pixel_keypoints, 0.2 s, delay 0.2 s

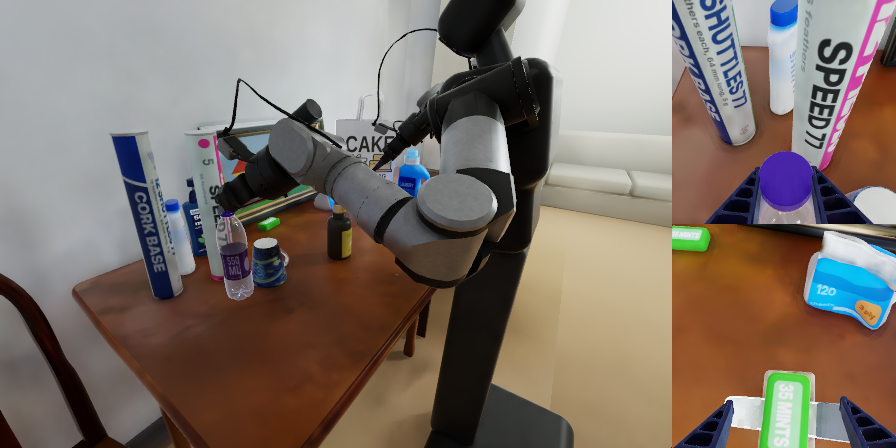R 140 -200 1125, -67 53 52, 36 -37 85, 67. L -239 -34 674, -71 28 64, 55 -35 76, 31. Camera 476, 0 -92 -40

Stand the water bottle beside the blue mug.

R563386500535424496541415504 L420446499394472482387476517
